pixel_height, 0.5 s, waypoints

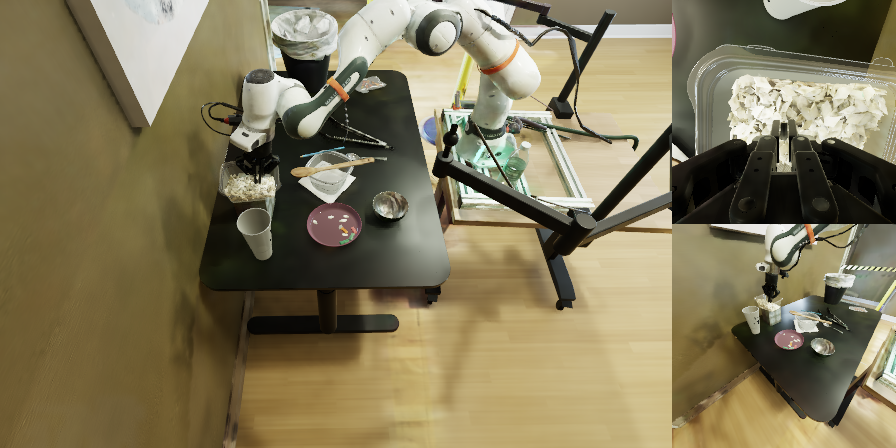R -244 851 812, -18 98 -6, -95 -19 -25, 10. Camera 1037, 0 80 60, 100 0 0

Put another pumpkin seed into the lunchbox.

R257178188500500501514
